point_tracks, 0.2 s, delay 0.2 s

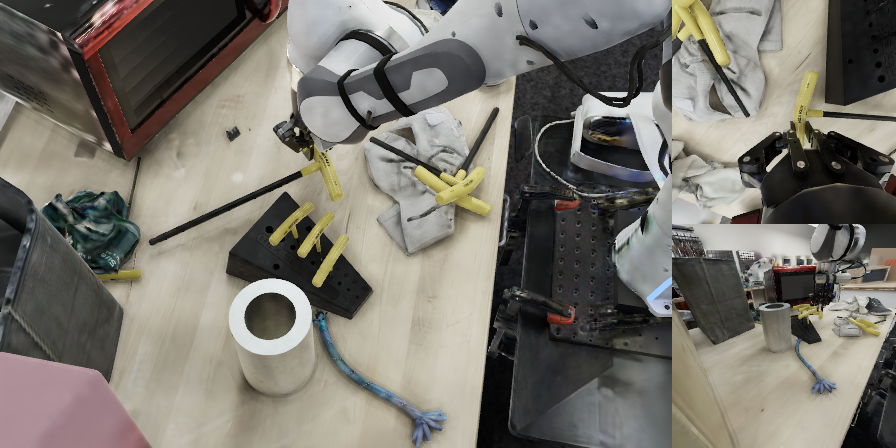R -32 -116 1191, -5 50 87, -83 46 -31, 22. Camera 1026, -1 -51 -86
0: (317.4, 98.1, 1.087)
1: (326.6, 142.4, 1.197)
2: (303.7, 154.0, 1.184)

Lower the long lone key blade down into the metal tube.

0: (305.8, 35.6, 0.943)
1: (309.2, 84.0, 1.057)
2: (298.5, 92.9, 1.051)
